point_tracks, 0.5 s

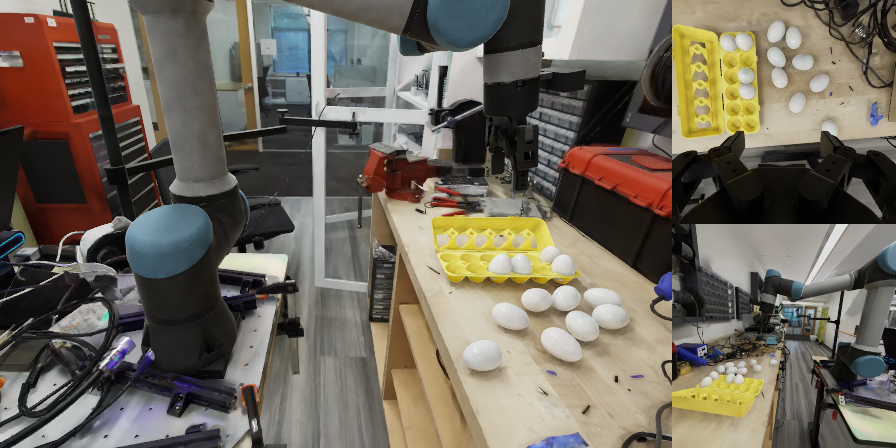R 282 -74 578, 17 89 42, -5 44 -90, 85. Camera 455, 2 -90 -44
0: (510.3, 103.4, 0.527)
1: (496.0, 169.3, 0.625)
2: (521.0, 190.0, 0.530)

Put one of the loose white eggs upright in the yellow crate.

0: (552.0, 142.7, 0.546)
1: (515.0, 207.6, 0.623)
2: (551.5, 222.6, 0.560)
